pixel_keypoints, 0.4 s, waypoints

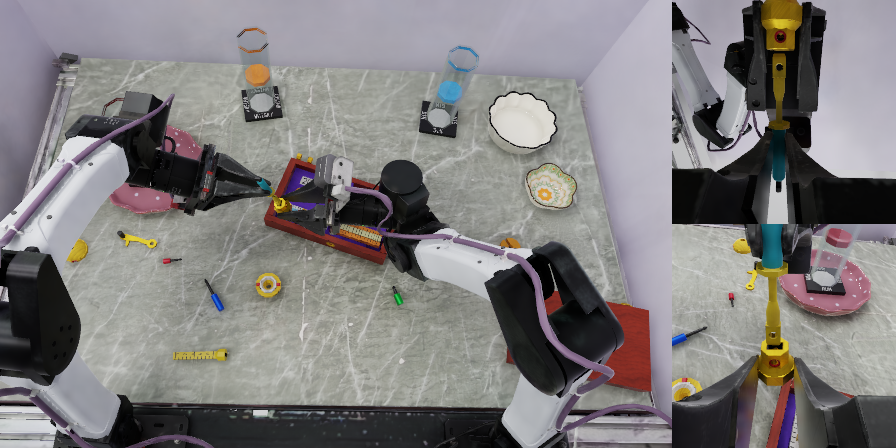R -79 -28 776, -99 -10 5, 11 -96 26, 25. L -112 -52 705, 89 23 39, 12 -95 28, 9. Camera 851, 5 -40 -92

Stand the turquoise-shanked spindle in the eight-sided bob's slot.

R525486500450488502452460497 L340415506424438504422457509
